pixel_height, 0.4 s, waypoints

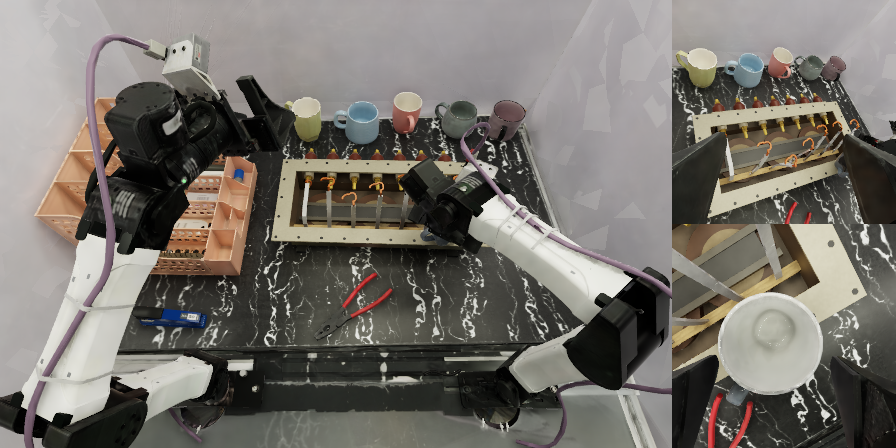R 219 674 388, 38 76 52, 83 -3 -56, 91. L -122 396 428, 41 14 90, 86 -38 -34, 91. Camera 847, -2 86 51, 100 2 0

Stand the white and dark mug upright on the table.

R447227155499498504500 L262116451
